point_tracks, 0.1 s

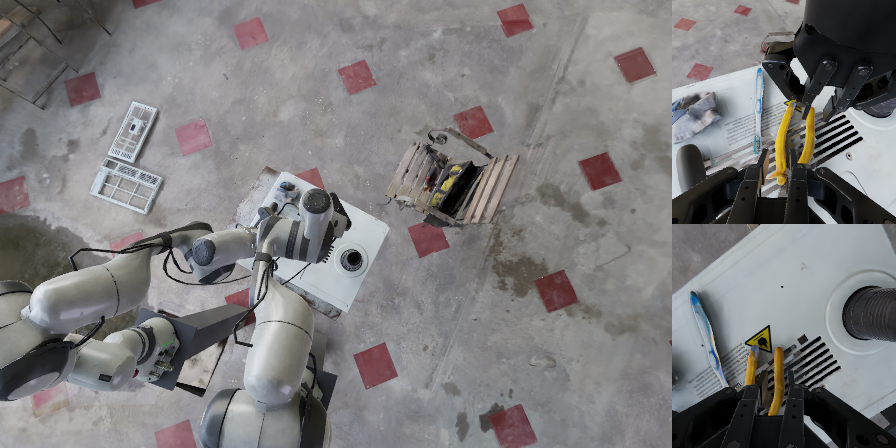R -71 36 1075, -6 26 96, 46 86 -21, 27. L -157 32 1070, 50 -10 86, 58 78 -24, 28. Camera 1432, 0 -16 -99
0: (314.9, 225.3, 0.959)
1: (312.1, 228.4, 1.080)
2: (318.3, 240.5, 1.070)
10: (265.5, 238.5, 0.967)
11: (293.7, 239.0, 1.064)
12: (286.0, 227.9, 1.076)

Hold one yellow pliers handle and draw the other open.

0: (314.9, 225.7, 0.965)
1: (312.0, 228.7, 1.085)
2: (318.3, 240.9, 1.075)
10: (266.4, 238.9, 0.972)
11: (293.9, 238.5, 1.070)
12: (287.2, 228.9, 1.080)
